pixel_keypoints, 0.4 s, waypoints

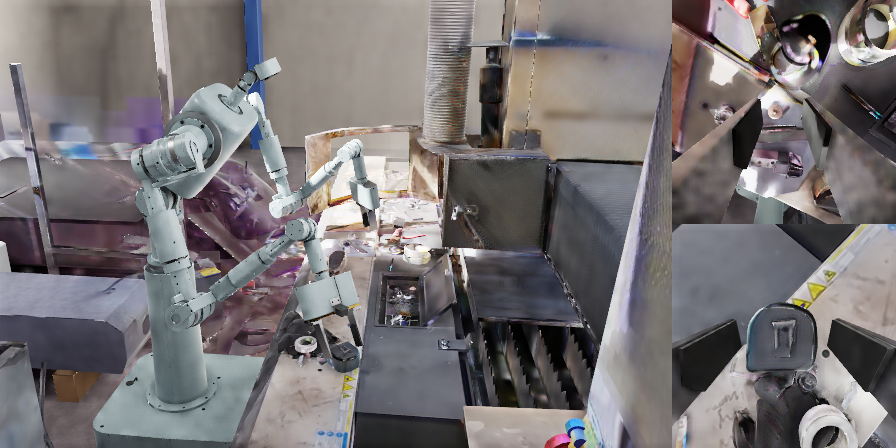R 18 303 1477, 29 95 -8, -80 20 -56, 88. L 126 3 2208, 19 89 42, 44 31 -84, 40. Camera 844, 0 -94 -34

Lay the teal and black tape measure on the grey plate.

R495626503524687500492706504 L529457500537504502531499498
